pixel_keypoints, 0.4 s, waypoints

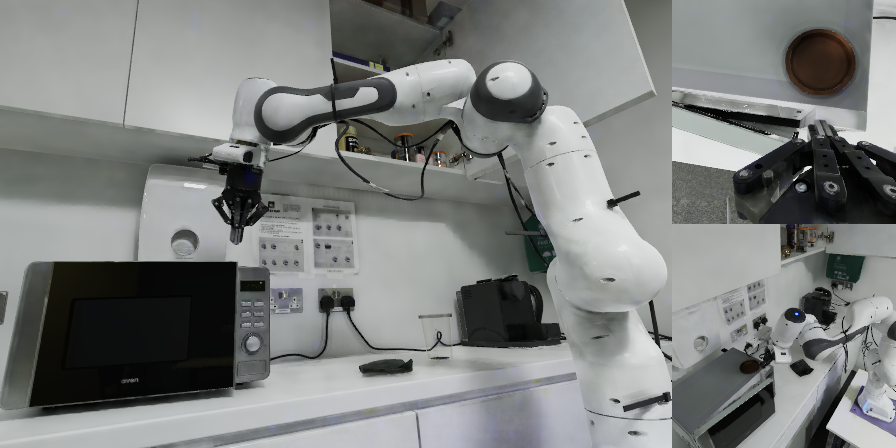R -224 32 779, -18 97 14, 85 9 52, 0. Camera 124, -5 -96 27

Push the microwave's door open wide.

R399441499388521492394522489
